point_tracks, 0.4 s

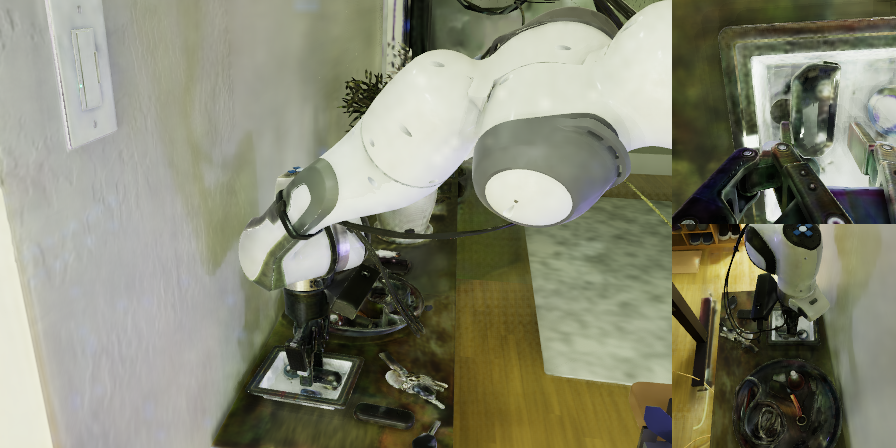R -41 245 1036, 3 94 35, -32 34 -88, 44. Camera 622, 0 -93 -36
0: (308.1, 307.3, 0.994)
1: (318.2, 361.2, 1.065)
2: (304.4, 382.6, 1.008)

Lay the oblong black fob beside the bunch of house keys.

0: (306.9, 309.1, 1.000)
1: (315.1, 362.6, 1.071)
2: (301.0, 383.8, 1.014)
